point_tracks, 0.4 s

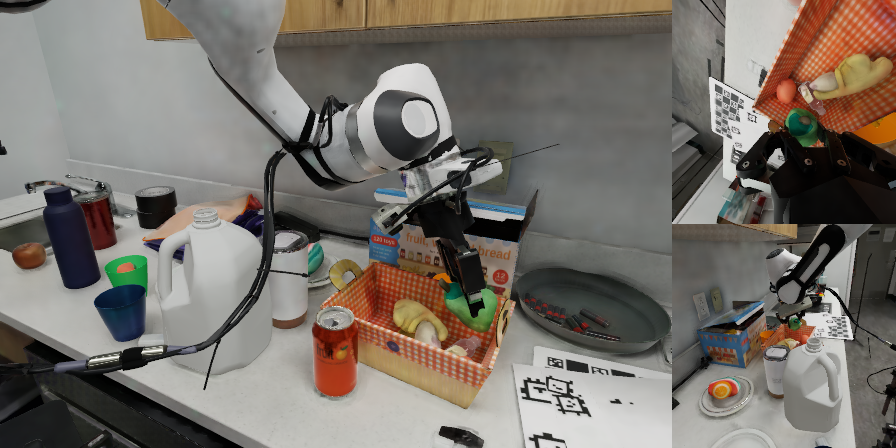R 198 117 575, 31 95 9, 3 -10 99, 50. Camera 448, -1 -93 -38
0: (447.7, 226.4, 0.565)
1: (479.1, 311.4, 0.541)
2: (464.3, 296.9, 0.610)

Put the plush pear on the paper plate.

0: (446.4, 223.1, 0.560)
1: (473.9, 304.0, 0.556)
2: (467.3, 297.7, 0.586)
